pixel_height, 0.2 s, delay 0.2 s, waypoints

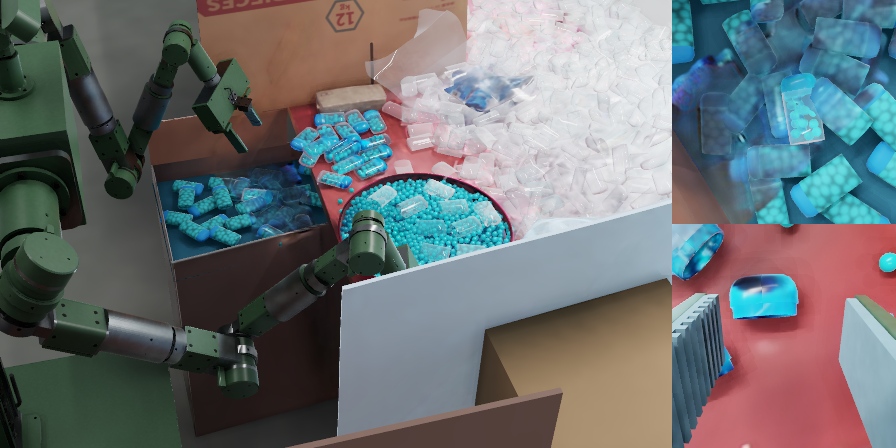R 161 1388 1252, 39 92 1, 1 1 -100, 41. L -194 1430 1882, 44 90 -3, -31 13 -94, 82. Camera 1461, 0 67 74, 100 0 0

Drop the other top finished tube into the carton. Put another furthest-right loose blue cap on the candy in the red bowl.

R428360057500509505499 L248134031500500500499
